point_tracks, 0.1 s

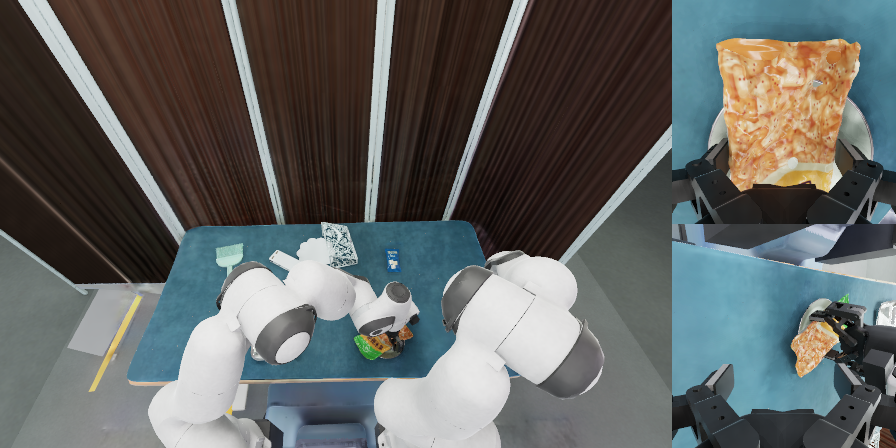R 382 333 998, -65 52 56, -76 -40 -51, 85. L 183 405 1098, 3 66 75, 47 65 -59, 85. Camera 1118, -3 -65 -76
0: (487.2, 313.1, 0.931)
1: (462.0, 329.7, 1.025)
2: (443.9, 322.3, 0.971)
10: (390.4, 323.0, 1.008)
11: (395.4, 350.0, 1.067)
12: (378.8, 324.5, 1.129)

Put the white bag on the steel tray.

0: (487.2, 313.1, 0.931)
1: (462.0, 329.6, 1.025)
2: (443.9, 322.2, 0.971)
10: (390.6, 322.6, 1.009)
11: (395.6, 349.6, 1.068)
12: (379.0, 324.1, 1.131)
